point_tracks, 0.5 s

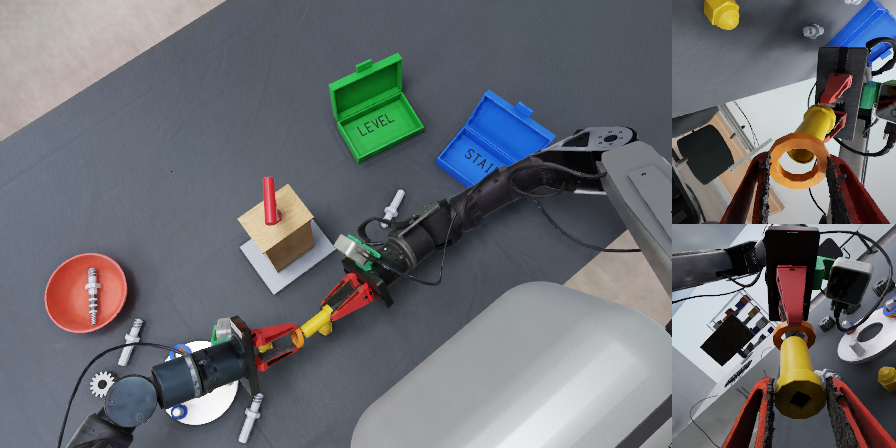R -5 135 784, -78 56 -28, -51 -30 81, 25. L -66 172 756, 85 -23 47, -5 -93 -36, 33. Camera 919, 0 -28 -96
0: (390.8, 265.4, 0.817)
1: (340.4, 317.3, 0.765)
2: (325.8, 304.6, 0.802)
10: (214.4, 368.7, 0.699)
11: (290.1, 323.9, 0.747)
12: (293.2, 354.1, 0.766)

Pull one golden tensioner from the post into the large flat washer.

0: (390.8, 265.3, 0.817)
1: (337.2, 314.4, 0.773)
2: (328.9, 307.2, 0.794)
10: (217.7, 367.3, 0.699)
11: (293.6, 326.5, 0.749)
12: (295.8, 349.5, 0.763)
